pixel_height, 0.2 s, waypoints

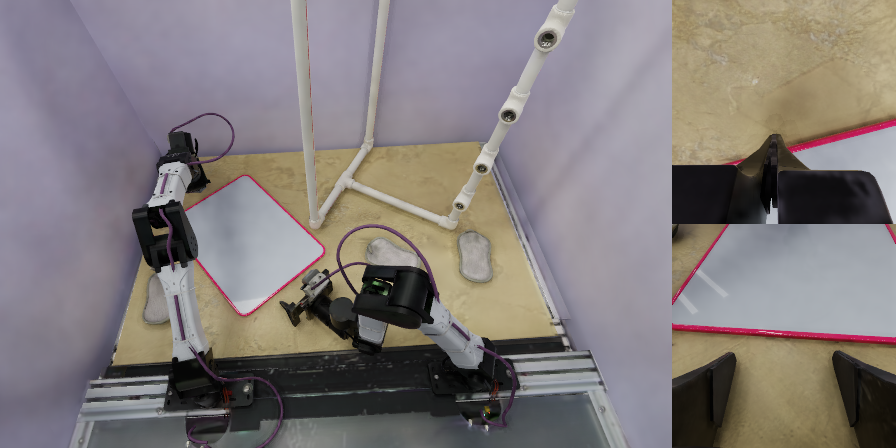R -123 897 390, -76 7 65, 65 3 76, 89. L -450 877 733, -27 80 53, 90 1 44, 0. Camera 915, -1 83 56, 100 2 0

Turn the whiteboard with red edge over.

R298293001497501494501 L203178050510501501500
